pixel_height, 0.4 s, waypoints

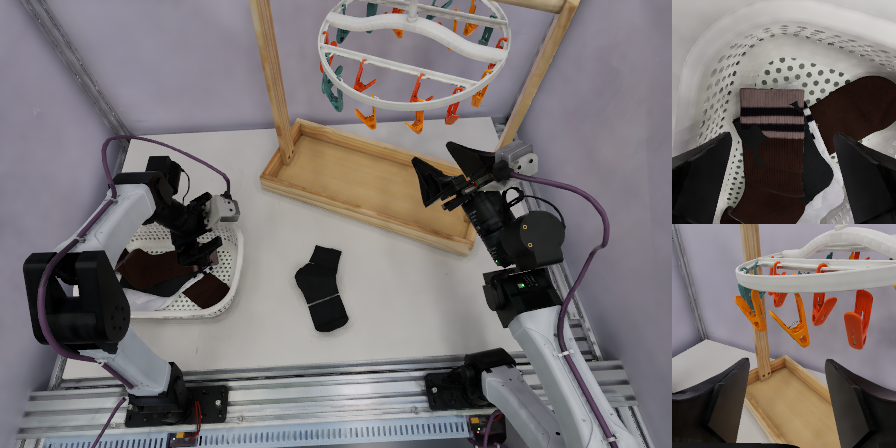R 153 491 429, -47 -35 81, 86 2 51, 64. L -322 800 437, 35 93 12, 32 0 -95, 85. Camera 888, -2 85 52, 100 2 0

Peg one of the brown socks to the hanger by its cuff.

R437155397500500500501 L200250060506494492501
